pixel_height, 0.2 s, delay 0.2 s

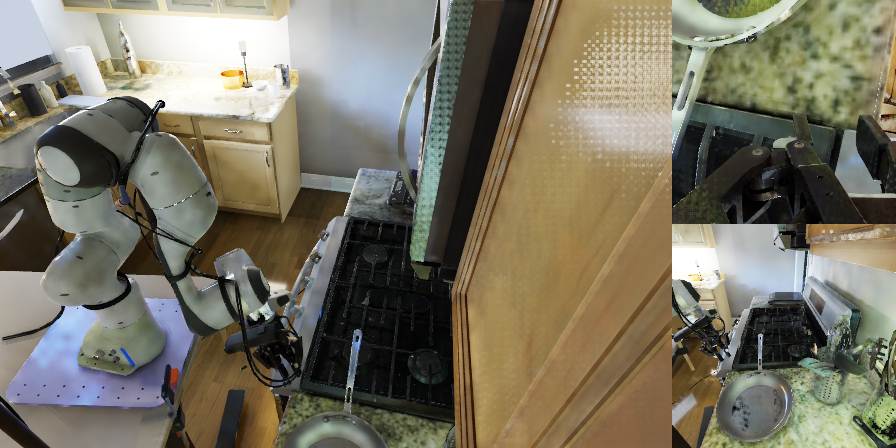R -114 910 530, 41 83 -39, -89 46 5, 34. Camera 1000, 0 63 78, 100 0 0

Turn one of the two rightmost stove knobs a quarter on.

R283357097480458505499
